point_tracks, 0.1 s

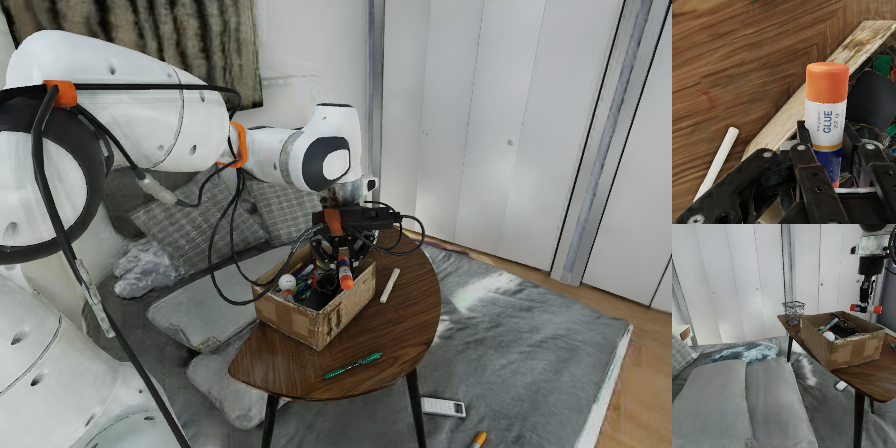R 18 102 768, 6 90 44, -99 10 -5, 26. Camera 590, -5 -89 -45
0: (341.3, 221.2, 0.715)
1: (354.9, 269.8, 0.769)
2: (334.0, 271.9, 0.767)

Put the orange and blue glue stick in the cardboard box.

0: (316.0, 220.2, 0.705)
1: (324.5, 269.3, 0.762)
2: (315.5, 271.3, 0.757)
